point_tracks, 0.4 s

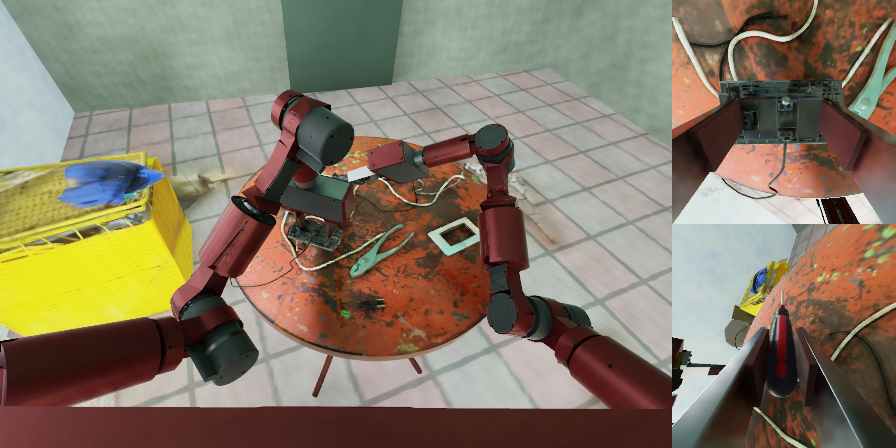R 47 -110 742, -84 16 53, 54 6 84, 19. L -43 4 677, 6 54 84, 93 28 -25, 60. Base. Head 0 49. Camera 590, 0 -67 -75
0: (405.4, 163.3, 0.679)
1: (352.0, 175.2, 0.726)
2: (360.3, 178.3, 0.759)
10: (308.2, 190.0, 0.577)
11: (333.1, 231.2, 0.667)
12: (298.8, 220.5, 0.687)
base: (0.000, 0.000, 0.000)
head: (0.000, 0.849)

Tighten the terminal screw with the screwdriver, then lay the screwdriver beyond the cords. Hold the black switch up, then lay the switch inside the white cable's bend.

0: (400.3, 162.6, 0.693)
1: (350.9, 174.3, 0.751)
2: (355.1, 174.8, 0.767)
10: (312.1, 189.8, 0.579)
11: (326.7, 226.9, 0.677)
12: (309.0, 223.5, 0.684)
head: (0.000, 0.848)
